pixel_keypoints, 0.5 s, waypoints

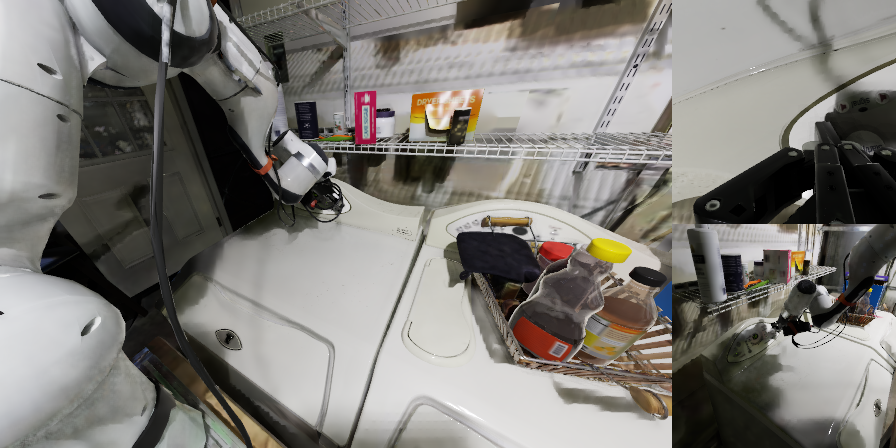R 18 -72 841, 52 51 69, -58 -38 72, 0. Camera 441, -6 -86 -51

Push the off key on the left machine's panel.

R485443470504474472501472472
